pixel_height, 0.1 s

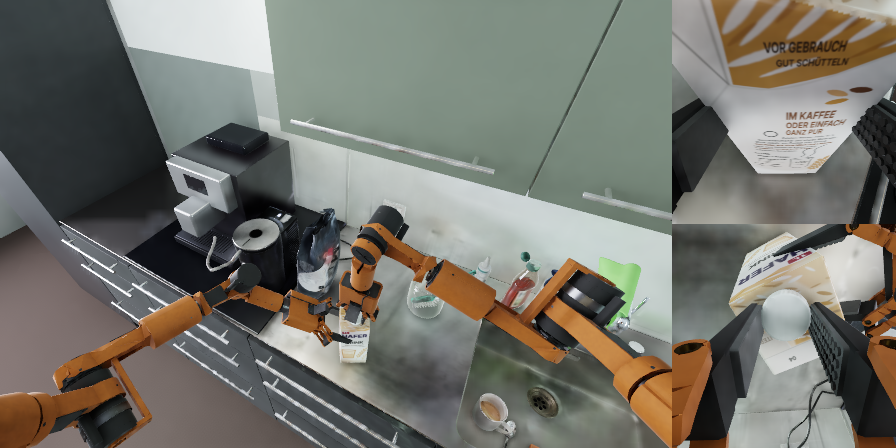R 48 700 448, 0 97 25, -92 -10 38, 31. L 30 788 465, 82 57 2, 2 0 -100, 65. Base. Camera 1098, 0 66 75, 100 0 0

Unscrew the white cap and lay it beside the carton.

R357316400499501499469 L348328310500500500459 B500500500
